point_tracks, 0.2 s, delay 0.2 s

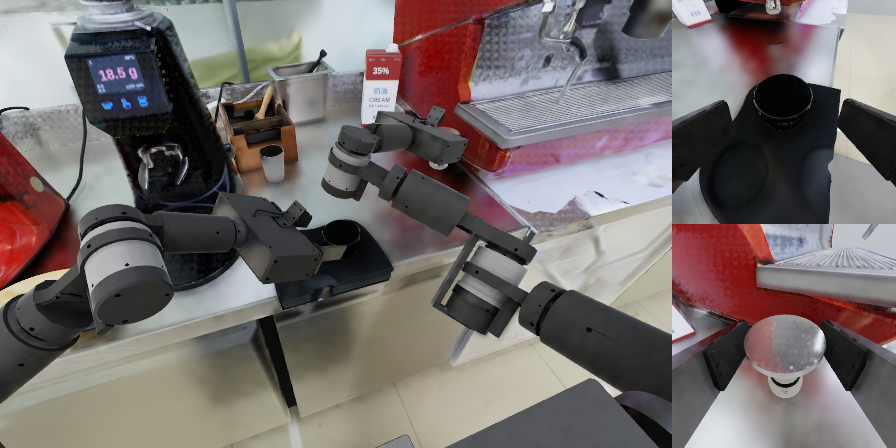R 236 -193 691, 68 -22 70, 69 51 -52, 58. L -27 20 548, 64 4 77, 63 54 -56, 86. Base. Head -20 44. Camera 468, 0 -72 -69
0: (417.4, 136.2, 0.608)
1: (430.2, 128.4, 0.711)
2: (461.4, 141.6, 0.671)
10: (262.7, 234.7, 0.457)
11: (339.6, 254.4, 0.519)
12: (302.4, 219.4, 0.578)
base: (0.000, 0.000, 0.000)
head: (-0.345, 0.767)

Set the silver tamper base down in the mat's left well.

0: (416.3, 135.8, 0.605)
1: (431.6, 128.9, 0.706)
2: (457.7, 139.9, 0.673)
10: (262.7, 234.8, 0.457)
11: (339.6, 254.4, 0.519)
12: (302.5, 219.3, 0.578)
